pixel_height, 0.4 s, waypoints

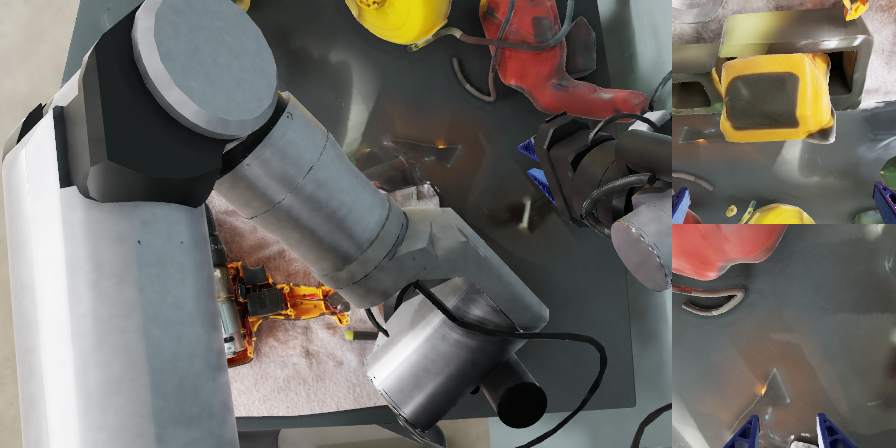R 370 756 222, -1 89 45, 52 39 -76, 31. L 190 729 133, 5 92 39, -100 2 8, 97. Camera 874, 18 97 18, 98 -18 0

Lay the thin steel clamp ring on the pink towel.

R531159118501500500499 L389225148500500500501
